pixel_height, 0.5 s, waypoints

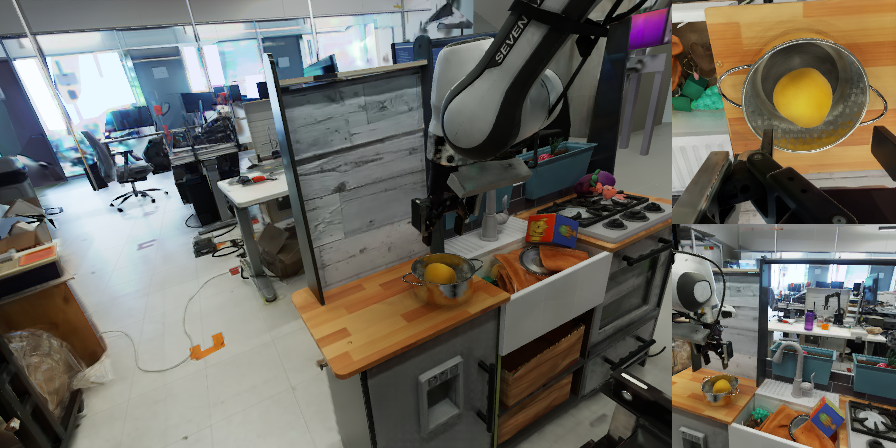R 171 303 597, -7 98 17, -93 -1 -37, 74. Camera 440, -6 37 93, 99 15 0

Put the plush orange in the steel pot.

R445236141500501499499
